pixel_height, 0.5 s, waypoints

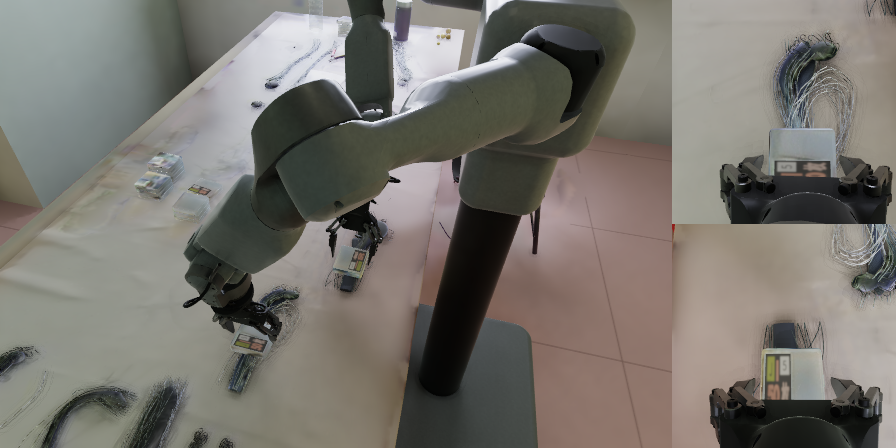R 47 794 776, -10 94 -32, -96 -1 29, 88. L -155 793 555, 6 98 20, 96 0 -27, 89. Camera 824, 1 66 75, 100 -1 0

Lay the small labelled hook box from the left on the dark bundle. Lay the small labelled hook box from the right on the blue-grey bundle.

R355226113500500499501 L245316117500500500501
